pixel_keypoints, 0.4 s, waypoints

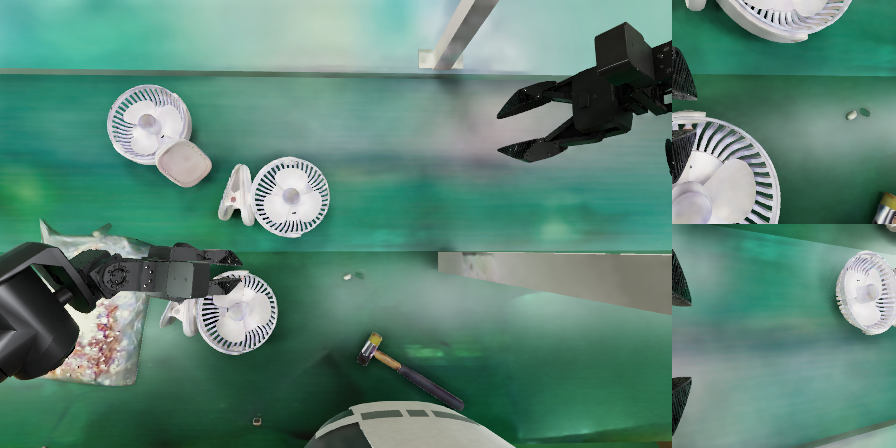R 267 -146 608, -57 9 81, 3 -99 13, 51. L -185 89 708, 51 10 85, -6 99 -8, 20. Camera 782, 3 -7 -100

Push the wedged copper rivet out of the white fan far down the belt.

R748327500666398499665330500 L348574509401588508403560507
